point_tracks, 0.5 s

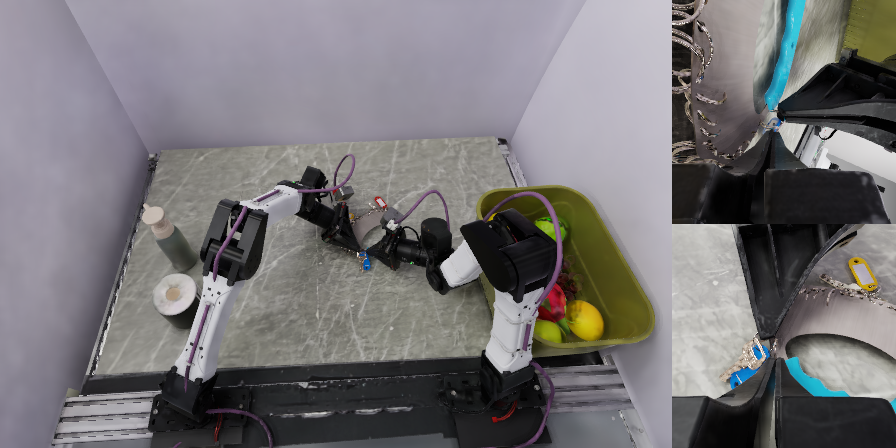R 90 69 977, -86 -19 48, 45 -73 51, 2. L 52 56 988, 86 43 27, 45 -42 -79, 2. Camera 881, -2 -57 -82
0: (414.9, 261.3, 0.919)
1: (368.9, 253.7, 0.971)
2: (372.3, 247.2, 0.983)
10: (315.7, 225.7, 0.956)
11: (358.0, 243.7, 0.979)
12: (353.8, 246.9, 0.997)

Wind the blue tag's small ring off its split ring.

0: (415.1, 262.3, 0.922)
1: (369.8, 254.4, 0.978)
2: (373.0, 248.6, 0.988)
10: (318.3, 225.3, 0.959)
11: (360.0, 242.9, 0.986)
12: (356.1, 245.5, 1.002)
